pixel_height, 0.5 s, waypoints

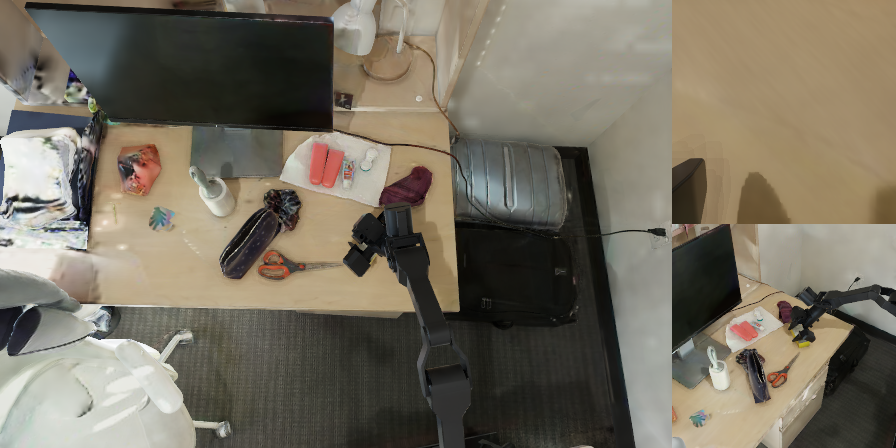R 60 1145 345, -48 75 45, 65 -4 76, 66. Camera 1183, 0 95 31, 100 0 0

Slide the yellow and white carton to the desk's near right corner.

R373242033491498493501
